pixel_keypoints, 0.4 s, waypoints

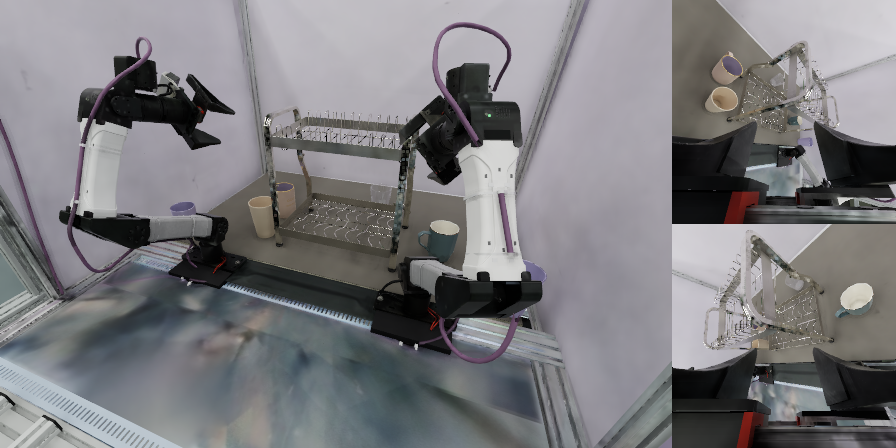R 184 -149 667, 4 -13 99, 66 75 7, 92. L -292 -252 773, 55 -20 81, 57 -61 -54, 92. Camera 584, 0 -86 -51

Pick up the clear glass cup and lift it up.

R607320565570308543607353555 L341347500
